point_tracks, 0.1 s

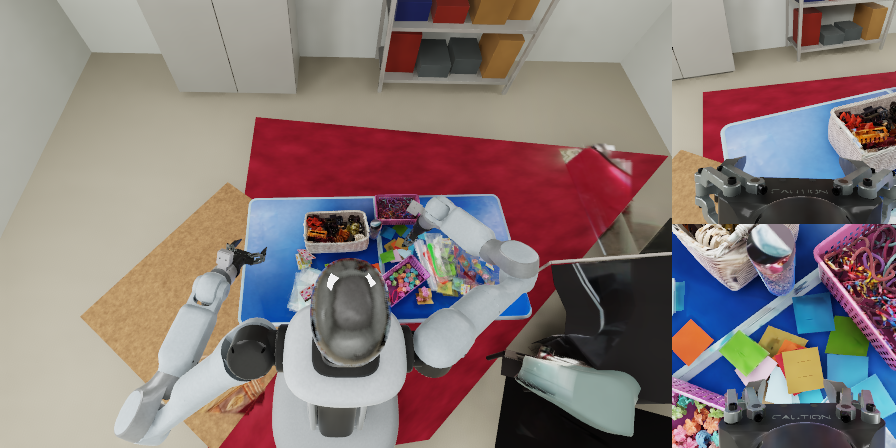R 302 71 1493, -21 41 89, 56 -70 45, 65. L -303 72 1297, 23 -41 88, 95 28 -12, 101. Camera 1432, 2 -46 -89
0: (418.3, 229.5, 1.387)
1: (401.9, 247.8, 1.474)
2: (411.3, 233.5, 1.512)
10: (239.0, 259.4, 1.191)
11: (269.5, 248.0, 1.290)
12: (239.3, 238.6, 1.304)

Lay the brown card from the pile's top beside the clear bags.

0: (416.3, 226.3, 1.406)
1: (402.4, 246.8, 1.489)
2: (410.5, 232.5, 1.530)
